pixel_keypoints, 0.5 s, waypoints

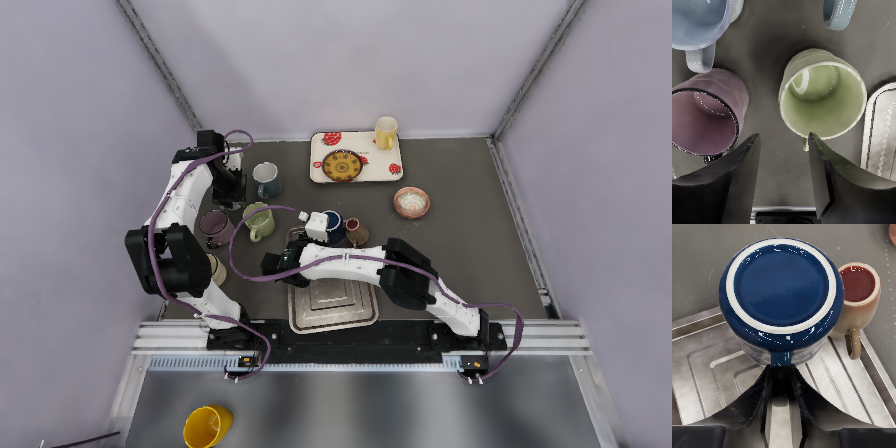R -33 51 836, 30 -57 76, 95 20 -22, 13. L -293 -63 848, 3 15 99, 100 -1 -3, 40. Camera 852, -4 -48 -88

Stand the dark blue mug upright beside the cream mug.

R475547379481499392489503402 L388453488424466478404470494
